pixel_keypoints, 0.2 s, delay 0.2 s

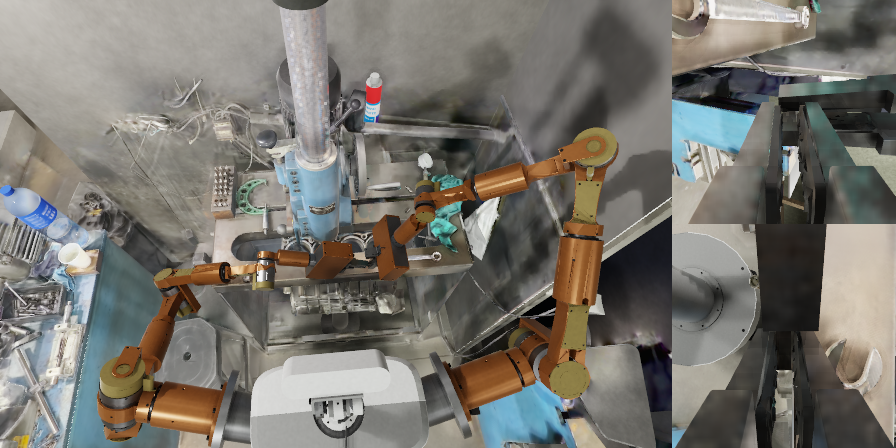R 105 117 1083, -36 49 79, -9 -86 50, 5. L 78 117 1081, 92 11 36, 37 -48 -79, 4. Camera 1084, -1 -49 -87

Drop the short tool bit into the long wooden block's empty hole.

R556531496537569493536549500 L488555500527558503526561497
